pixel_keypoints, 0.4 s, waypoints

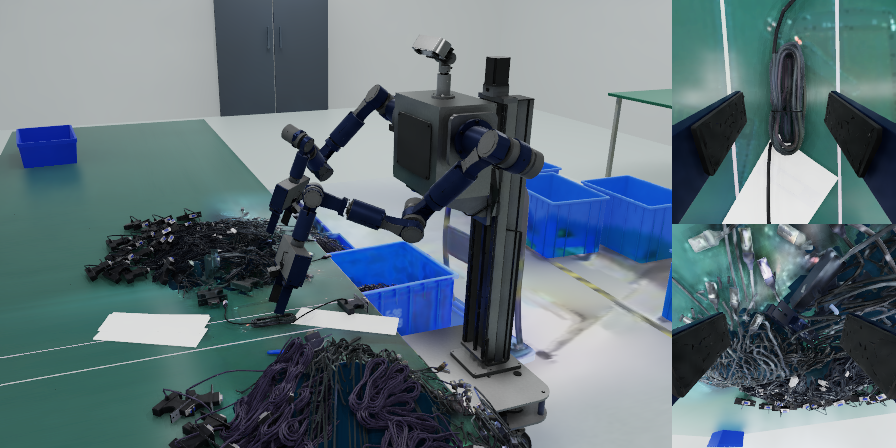R -191 4 2152, -34 82 46, -42 31 -85, 86. L -157 213 1745, -32 92 23, -29 -33 90, 61. Camera 857, 0 -94 -34

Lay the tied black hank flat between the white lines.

R453456500450495500434509500 L456550498440602496445619500
